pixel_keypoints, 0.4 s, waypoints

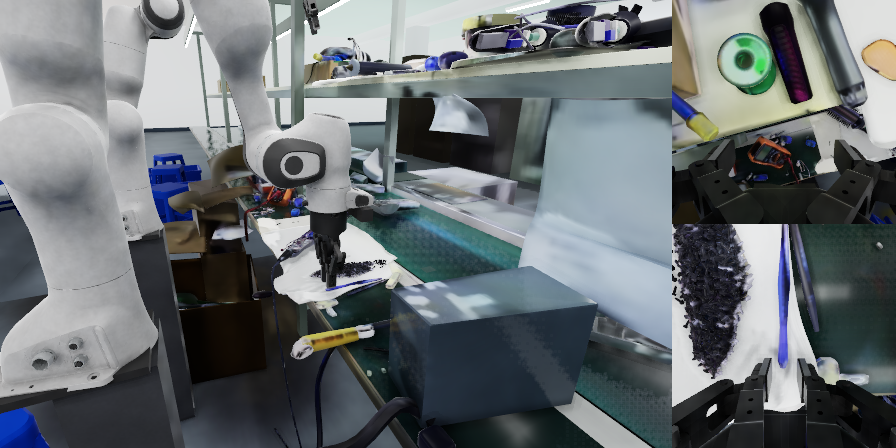R -16 112 754, 0 94 34, 37 31 -87, 23. L -69 -656 1190, 24 90 36, 15 33 -93, 85. Camera 399, 0 -94 -34

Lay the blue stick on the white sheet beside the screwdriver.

R495506511491576514499592507 L470153499481207495478216503
